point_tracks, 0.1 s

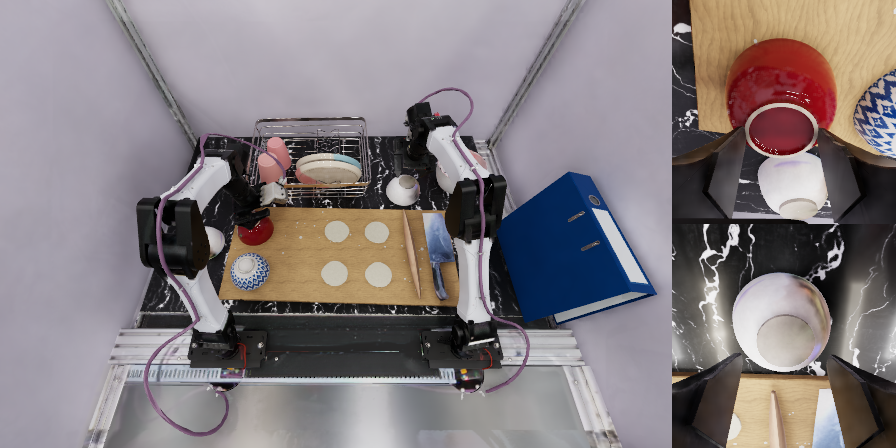R 238 -167 969, 1 13 99, 100 -1 -1, 71. L -257 -20 905, 25 46 85, 18 84 -51, 60. Camera 854, -1 -51 -86
0: (419.2, 160.0, 0.850)
1: (395.3, 172.8, 0.969)
2: (423.2, 172.5, 0.969)
10: (229.8, 196.0, 0.803)
11: (252.1, 228.5, 0.885)
12: (251.3, 206.8, 0.926)

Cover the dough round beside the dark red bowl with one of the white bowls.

0: (418.5, 162.4, 0.858)
1: (395.0, 174.6, 0.977)
2: (422.4, 174.3, 0.976)
10: (229.8, 196.0, 0.803)
11: (252.0, 226.3, 0.889)
12: (251.3, 208.9, 0.922)
